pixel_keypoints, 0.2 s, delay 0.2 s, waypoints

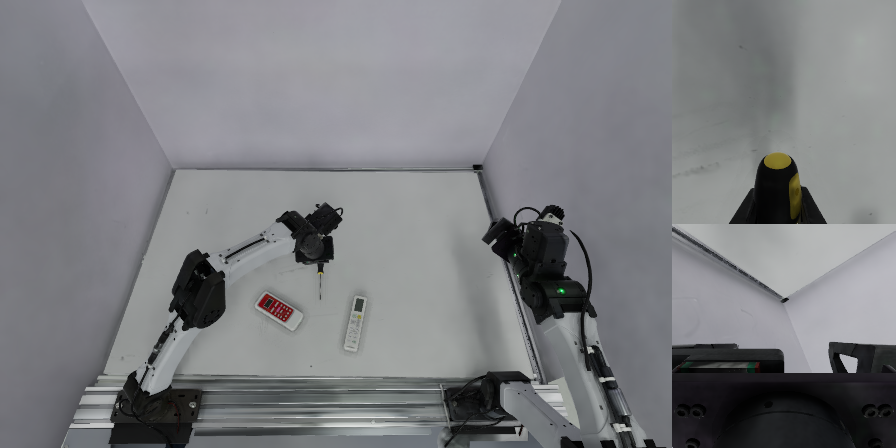R 405 26 811, 22 -40 89, -83 -56 -5, 96. L -45 96 1023, 16 34 93, 99 -10 -13, 24. Camera 964, 0 -56 -83

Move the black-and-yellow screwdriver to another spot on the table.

R689555500 L464531501473544508467548500
